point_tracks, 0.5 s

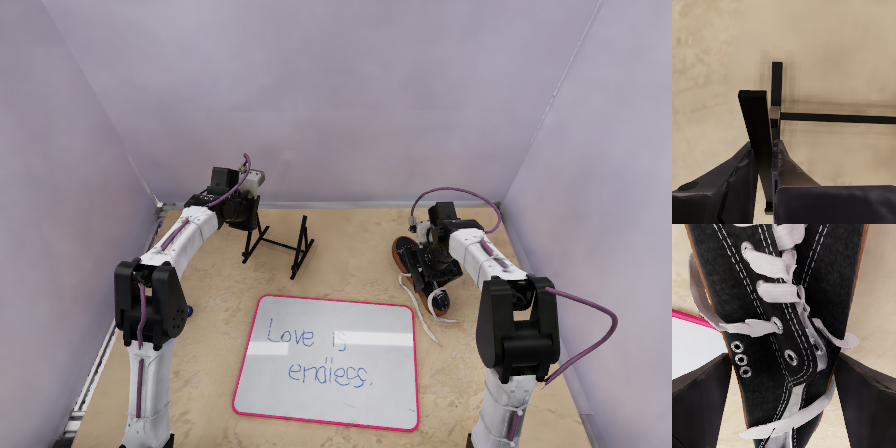R 242 153 920, -7 42 90, 96 -21 17, 71. L -238 -1 1006, 20 0 98, 95 23 -20, 12. Camera 876, -1 -65 -76
0: (445.4, 268.9, 0.811)
1: (413.0, 287.3, 0.912)
2: (445.1, 279.0, 0.928)
10: (231.4, 223.6, 0.889)
11: (257.3, 224.9, 1.003)
12: (247.2, 222.4, 1.009)

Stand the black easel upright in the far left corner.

0: (438.0, 273.6, 0.776)
1: (407.4, 289.4, 0.876)
2: (421.7, 279.3, 0.895)
10: (202.1, 223.4, 0.881)
11: (227.5, 221.9, 0.998)
12: (220.8, 220.9, 1.000)
